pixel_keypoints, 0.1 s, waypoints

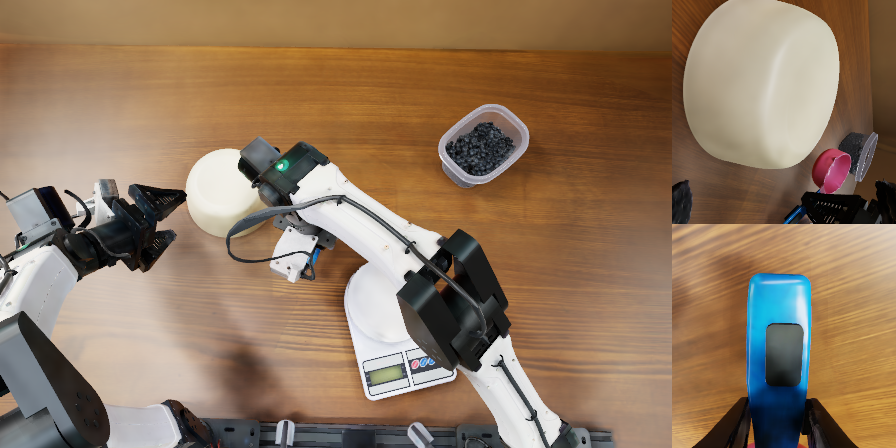R -28 15 815, 12 27 96, -91 -35 21, 22. L -262 -12 768, 57 -36 74, 38 -68 -62, 88. Camera 827, 0 -34 -94

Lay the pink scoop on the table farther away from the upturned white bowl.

R467473462487508472468496468 L270532500345450497334523501
